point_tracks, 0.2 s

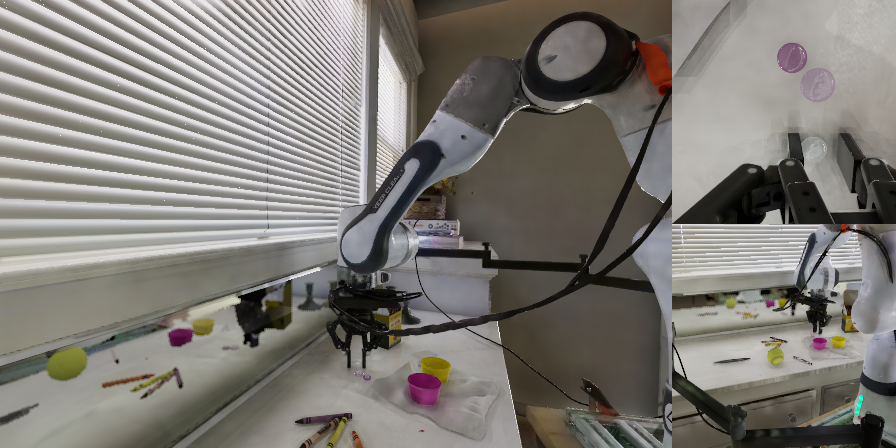R 46 307 727, 0 100 2, -100 0 0, 29. Camera 330, 1 -100 -2
0: (356.5, 307.9, 0.725)
1: (367.5, 361.5, 0.727)
2: (345.3, 361.4, 0.728)

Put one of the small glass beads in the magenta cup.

0: (357.1, 308.4, 0.725)
1: (360.9, 362.0, 0.728)
2: (351.9, 361.9, 0.728)
